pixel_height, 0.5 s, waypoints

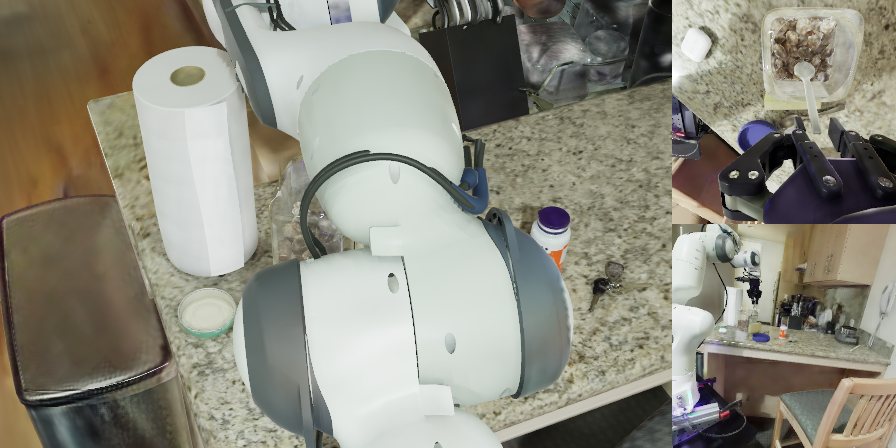R 37 700 834, 15 99 -4, 27 0 96, 32. Camera 907, 0 70 71, 100 0 0

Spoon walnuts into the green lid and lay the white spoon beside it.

R364152207500501500501
